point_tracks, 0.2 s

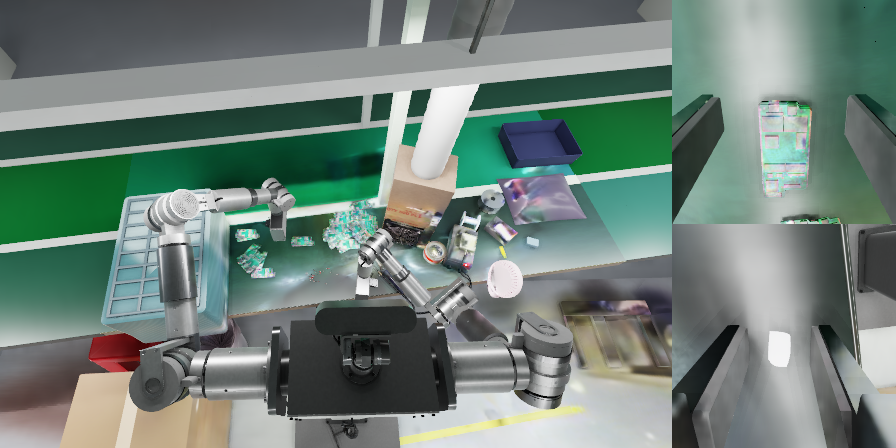R 94 243 1335, 0 50 87, -11 86 -50, 23. L -202 32 1368, 1 49 87, -3 -87 49, 47. Camera 1295, 0 -49 -87
0: (363.2, 277.1, 1.231)
1: (361.6, 283.5, 1.346)
2: (360.8, 294.4, 1.325)
10: (278.7, 216.2, 1.263)
11: (283.7, 224.6, 1.384)
12: (282.9, 240.0, 1.351)

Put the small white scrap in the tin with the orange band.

0: (363.3, 277.0, 1.231)
1: (361.5, 286.2, 1.340)
2: (361.1, 291.6, 1.330)
10: (278.8, 216.2, 1.264)
11: (283.7, 224.8, 1.384)
12: (282.9, 240.1, 1.351)
